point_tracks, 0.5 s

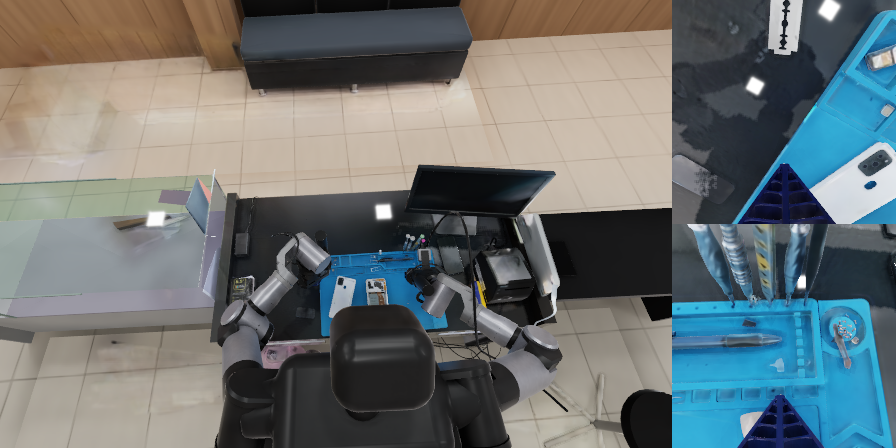R 308 172 1247, -2 -20 98, 100 -5 1, 1. L -72 218 1200, 1 45 89, 83 -51 25, 1. Camera 1225, -1 -45 -89
0: (426.0, 280.5, 1.129)
1: (414.1, 269.2, 1.247)
2: (419.6, 268.9, 1.247)
10: (314.4, 273.0, 1.093)
11: (318.9, 281.8, 1.203)
12: (314.1, 284.9, 1.198)

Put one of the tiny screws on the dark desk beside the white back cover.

0: (426.1, 279.8, 1.128)
1: (414.4, 268.4, 1.246)
2: (419.6, 268.1, 1.246)
10: (342.4, 280.4, 1.084)
11: (344.7, 289.4, 1.192)
12: (339.4, 290.9, 1.190)
